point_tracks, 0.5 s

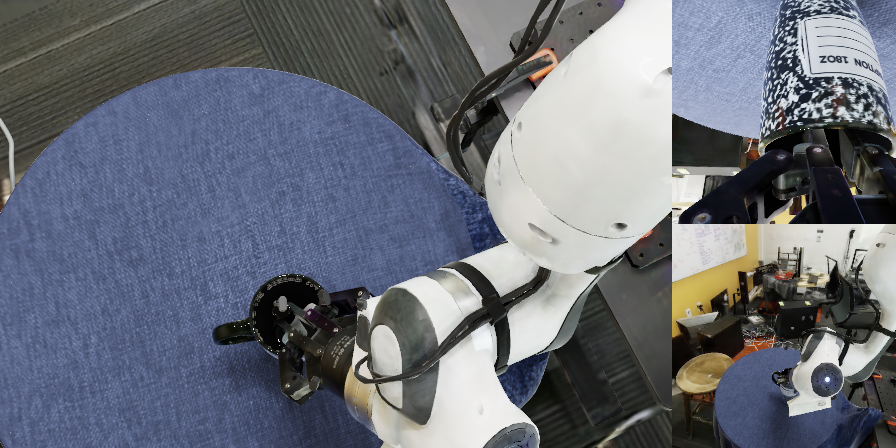R -45 100 1140, -52 -25 81, -62 77 -16, 16. Camera 1288, 0 -21 -98
0: (354.7, 361.4, 1.042)
1: (303.3, 307.1, 1.143)
2: (281.8, 333.9, 1.137)

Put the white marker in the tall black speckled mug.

0: (356.1, 360.6, 1.044)
1: (308.8, 301.4, 1.145)
2: (279.4, 338.2, 1.138)
